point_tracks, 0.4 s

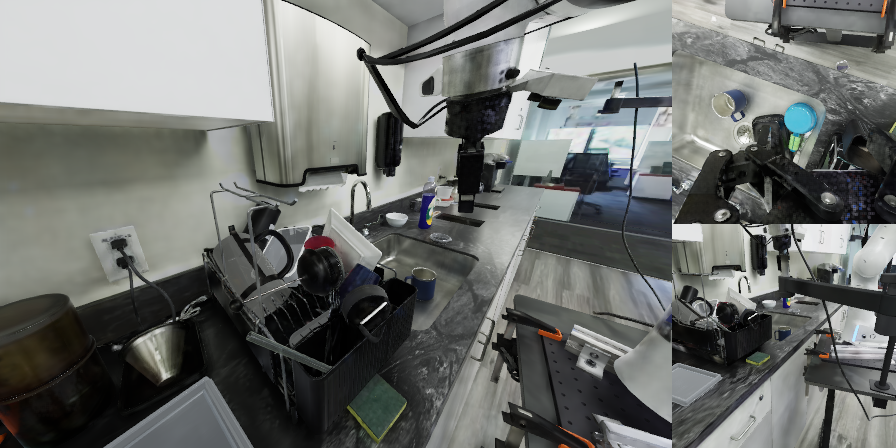R 231 -44 388, 21 84 51, -45 55 -71, 88. Camera 422, -1 -94 -34
0: (472.9, 127.9, 0.327)
1: (466.4, 186.5, 0.426)
2: (465.1, 214.9, 0.349)

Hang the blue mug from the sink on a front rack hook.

0: (463.7, 154.2, 0.433)
1: (469.4, 199.7, 0.516)
2: (443.8, 217.6, 0.467)
